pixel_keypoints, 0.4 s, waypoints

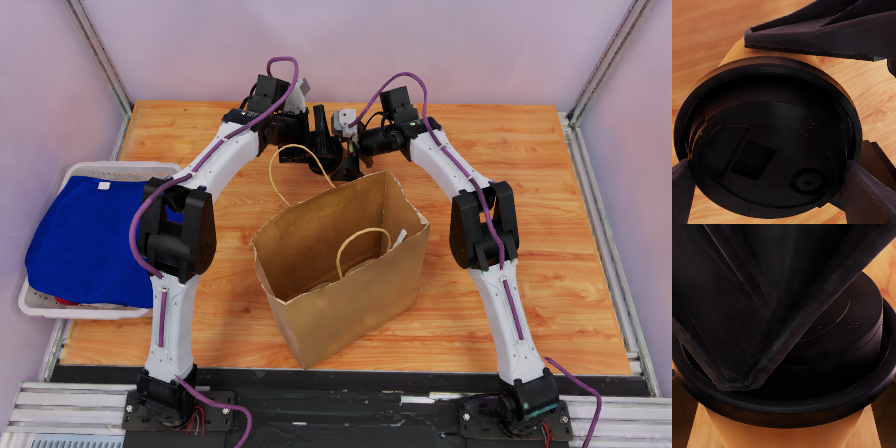R -3 -146 1100, -91 15 40, -3 -96 29, 85. L -36 -152 1066, 56 -5 83, 82 -7 -56, 71. Camera 959, 0 -51 -86

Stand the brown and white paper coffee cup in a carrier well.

R547387500496437500496369500 L448389500499392503469399497
